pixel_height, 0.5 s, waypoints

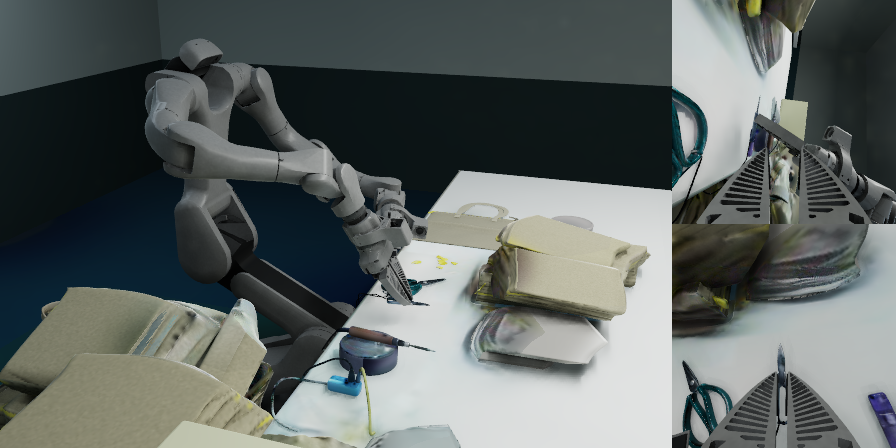R 163 753 1557, 48 87 10, -32 28 -90, 10. L 144 691 1673, -4 8 -100, 12 -99 -8, 40. Camera 808, 0 34 94, 100 0 0

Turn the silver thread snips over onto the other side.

R406289074541510484495 L394255117500500500499
